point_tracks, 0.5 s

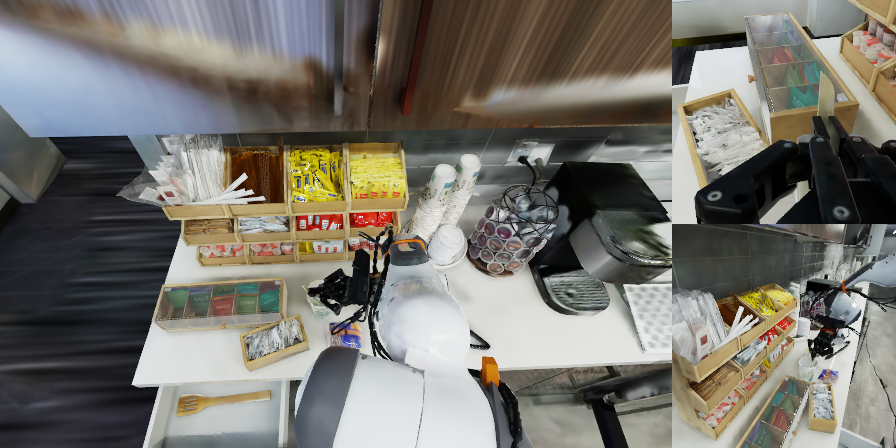R -63 187 852, -93 12 34, 13 -76 64, 8. Camera 943, 1 -61 -79
0: (355.0, 290.1, 0.811)
1: (312.2, 297.1, 0.843)
2: (314.0, 288.0, 0.860)

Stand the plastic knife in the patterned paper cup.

0: (357.9, 290.4, 0.839)
1: (316.9, 294.1, 0.877)
2: (318.4, 287.6, 0.889)
